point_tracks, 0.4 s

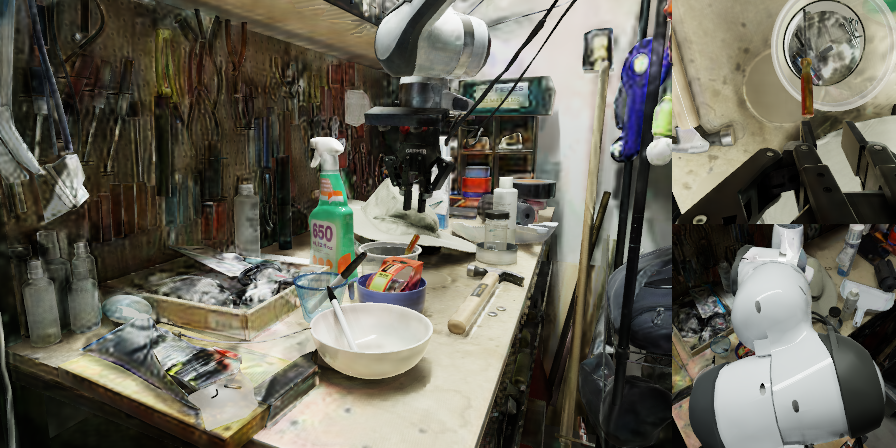R 147 -35 866, -4 98 20, -78 -15 60, 27. Camera 266, -2 -98 -19
0: (419.4, 140.4, 0.842)
1: (425.7, 206.9, 0.852)
2: (403.7, 203.7, 0.880)

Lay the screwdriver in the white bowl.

0: (420.9, 140.1, 0.837)
1: (428.8, 206.8, 0.848)
2: (407.0, 204.0, 0.876)
